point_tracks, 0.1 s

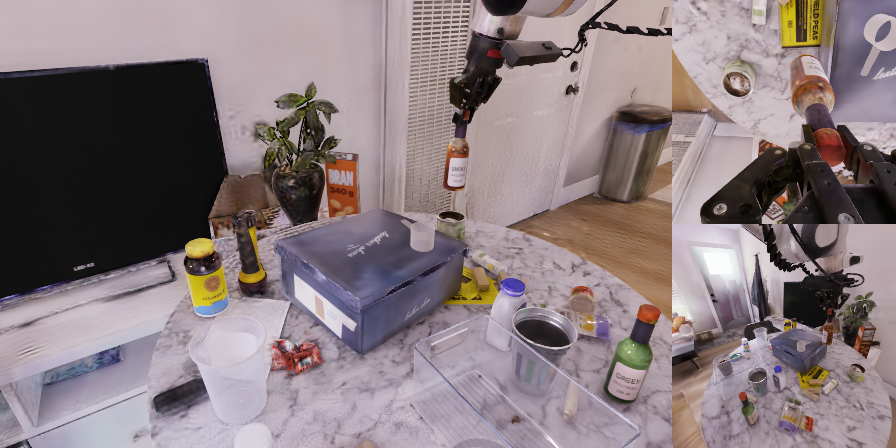R 269 -225 873, -15 77 63, -81 27 -52, 26. Camera 577, -3 -89 -45
0: (484.2, 60.0, 0.798)
1: (470.1, 116.1, 0.885)
2: (455.8, 119.0, 0.861)

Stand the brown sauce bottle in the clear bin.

0: (495.7, 46.1, 0.750)
1: (476.9, 108.0, 0.830)
2: (470.8, 109.5, 0.819)
